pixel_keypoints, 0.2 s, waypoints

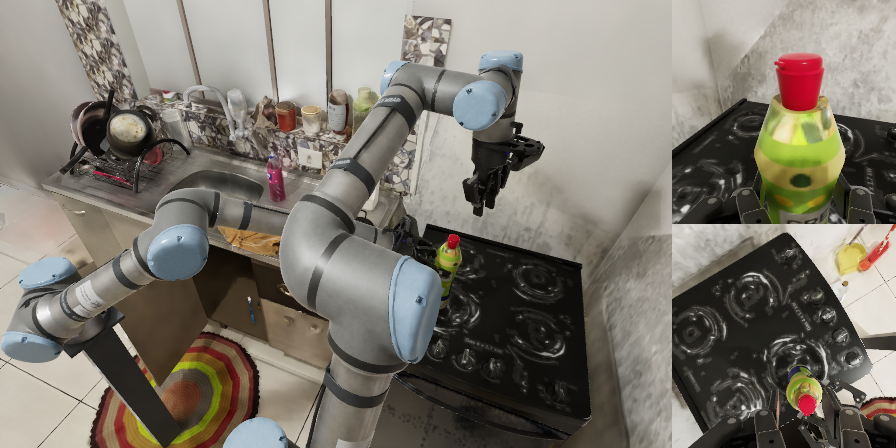R 333 -37 869, 11 83 54, -80 40 -45, 41. L 289 110 1025, 93 31 21, -5 66 -75, 58. Camera 1628, 0 -75 -66

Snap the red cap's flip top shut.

R695377416698446435670472410 L568542500609569515607554486
